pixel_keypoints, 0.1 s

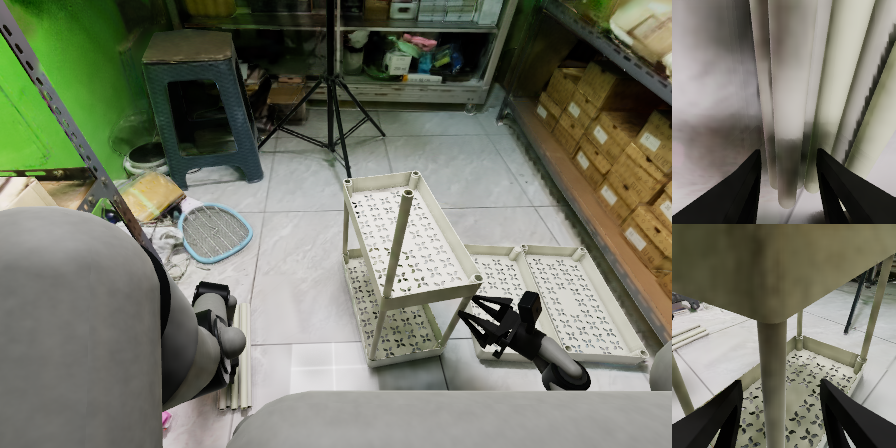R 274 170 680, -74 -43 52, 67 -53 52, 49. L -260 361 767, 4 85 52, 98 -13 14, 36. Base. Camera 831, 1 -70 -72

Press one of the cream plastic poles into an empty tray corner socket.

R690675503622639500638604505 L376681503400729502378735504 B500500500
